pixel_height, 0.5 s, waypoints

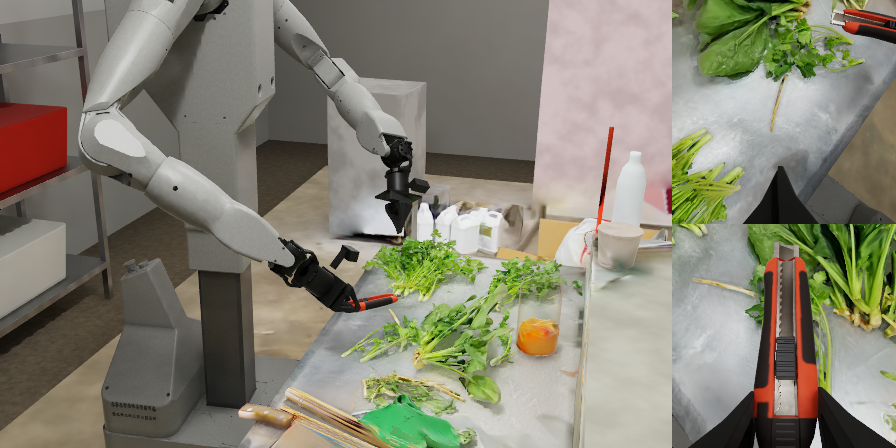R 34 773 1590, 65 67 35, 47 0 -88, 37. L 161 696 1869, 1 77 -64, -84 -34 -42, 0. Base. Head -17 66. Camera 893, 0 34 94, 100 0 0

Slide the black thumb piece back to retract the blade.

R365347117499554502490 L428206218505473481500 B500500500
